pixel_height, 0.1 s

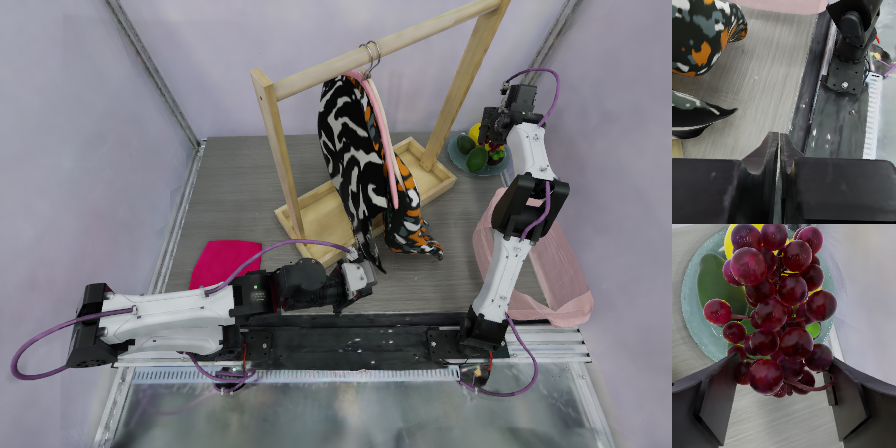R 495 697 708, 30 66 68, 95 -15 -27, 69. L 56 632 196, 90 36 22, 24 0 -97, 0. Camera 852, -2 87 50, 100 2 0

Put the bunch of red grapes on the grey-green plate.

R496135144508503498459 L368290220500500500500
